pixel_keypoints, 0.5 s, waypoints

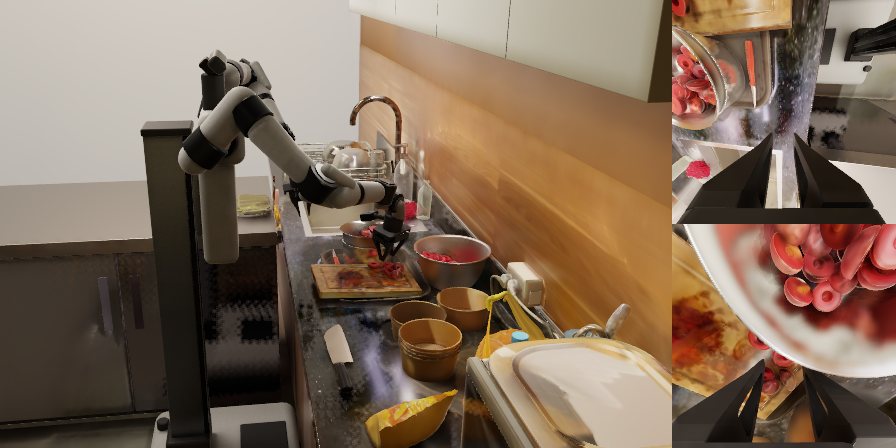R 151 90 2001, -12 88 47, 68 -27 68, 45. L -99 -36 2100, 13 92 37, -98 17 -9, 24. Camera 846, 0 -94 -34

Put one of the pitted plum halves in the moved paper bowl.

R556507506542565505557553508 L462428500462484500474481500
